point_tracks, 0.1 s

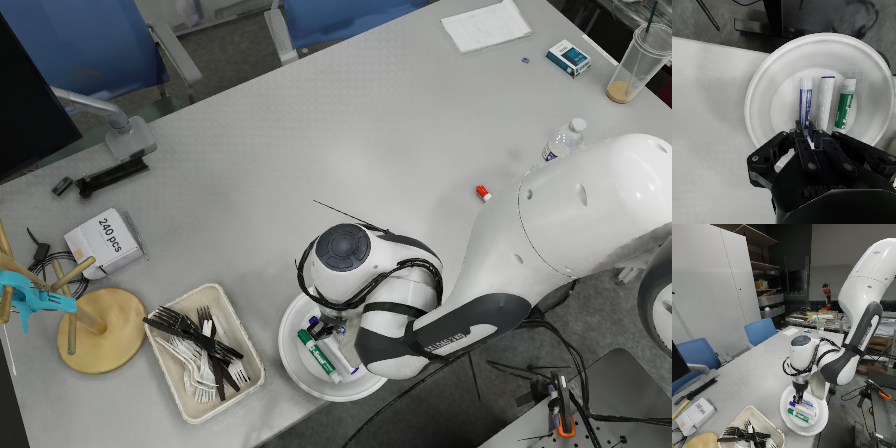R 8 188 931, 0 47 88, -77 56 -30, 17. Camera 934, 0 -47 -89
0: (341.0, 303.5, 0.825)
1: (347.8, 318.2, 0.936)
2: (332.7, 330.5, 0.925)

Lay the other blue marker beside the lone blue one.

0: (340.9, 303.5, 0.826)
1: (343.9, 321.1, 0.935)
2: (335.8, 327.7, 0.929)
